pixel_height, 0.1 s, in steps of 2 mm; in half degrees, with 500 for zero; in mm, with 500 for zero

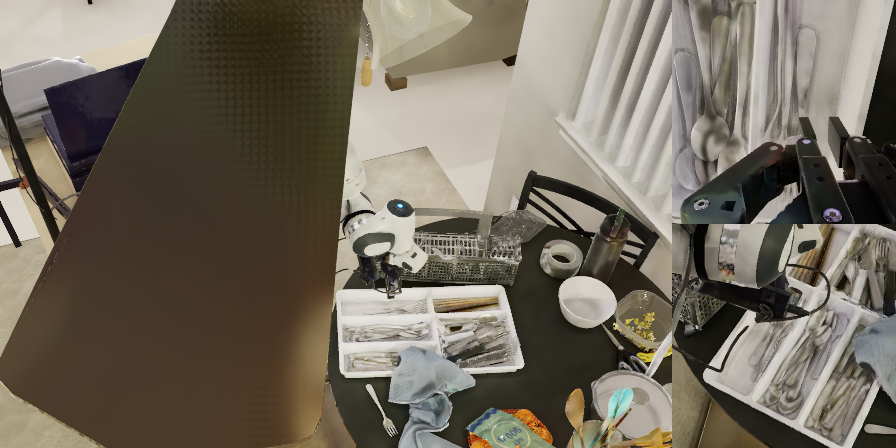R 157 1580 1241, -2 100 0, -15 0 99, 17. Camera 1668, 0 72 69, 100 0 0

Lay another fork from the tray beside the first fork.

R393293042500501498499
